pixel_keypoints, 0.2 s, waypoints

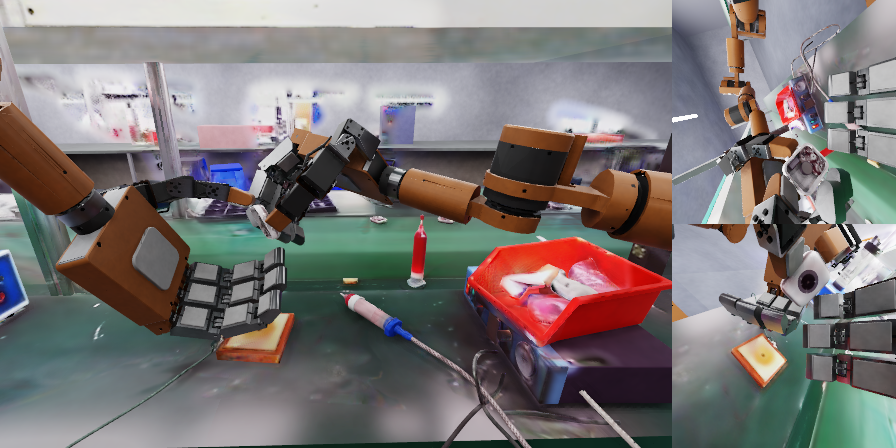R -89 -2 456, -45 84 -29, 23 -21 -95, 37, tips -133 -52 132, -145 -104 130, -110 -122 127, -88 -147 114. L -112 3 433, 91 -41 -9, 41 91 -6, 69, tips -131 54 134, -162 133 129, -137 160 128, -111 184 116. Base. Camera 364, 0 -94 -35

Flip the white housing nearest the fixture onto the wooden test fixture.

R478400498437503496439492505t500501501i500500500m500500500 L322558468412548467387461466i500500500r500500500 B500500498
